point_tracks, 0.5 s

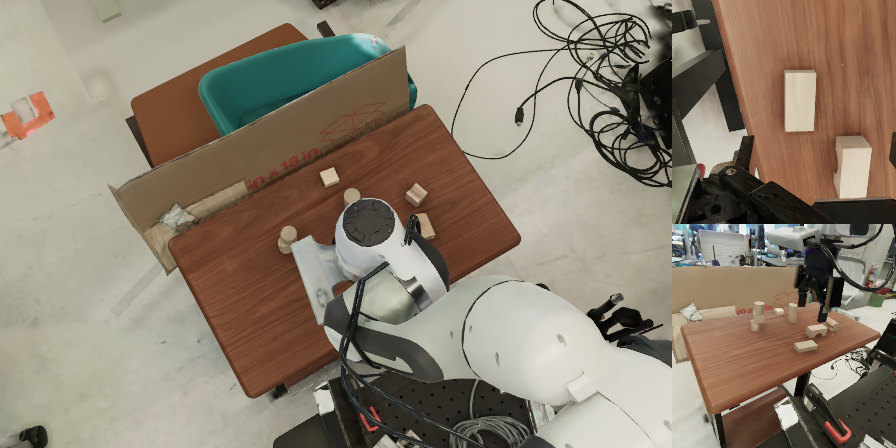R 46 100 1258, 1 30 95, -35 -89 28, 88. Camera 1331, 0 -31 -95
0: (364.0, 264.2, 1.144)
1: (373.3, 309.8, 1.243)
2: (351.2, 253.2, 1.274)

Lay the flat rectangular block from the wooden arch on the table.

0: (366.4, 268.2, 1.144)
1: (374.6, 314.1, 1.243)
2: (352.7, 257.5, 1.274)
